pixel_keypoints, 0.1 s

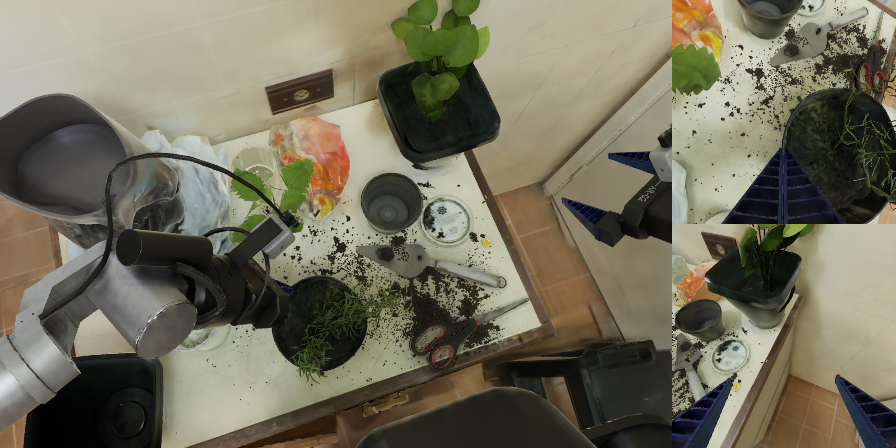R 370 -66 713, -54 -40 74, 75 -64 20, 103. L -69 98 734, 50 7 86, 67 60 -44, 3. Camera 840, 0 -32 -95

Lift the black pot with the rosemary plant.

L384594433450597443442583441
